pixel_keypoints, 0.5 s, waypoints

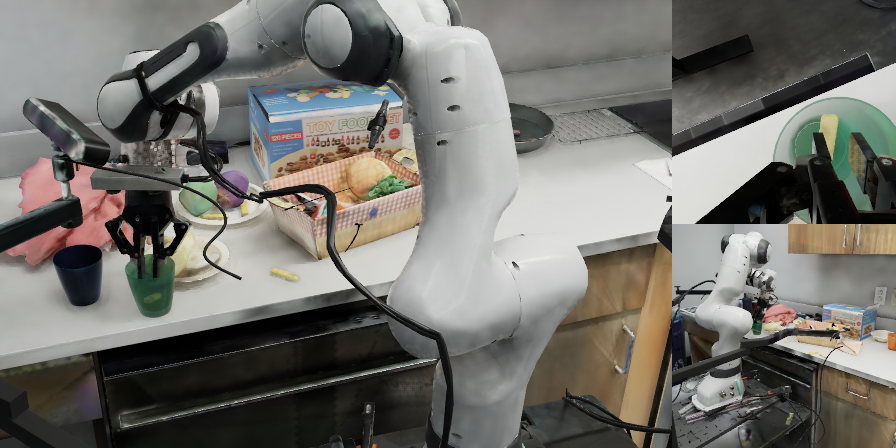R -298 79 1393, -3 99 16, -100 -4 6, 20. Camera 1016, 0 -87 -49

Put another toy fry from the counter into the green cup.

R347419479354531491325527485
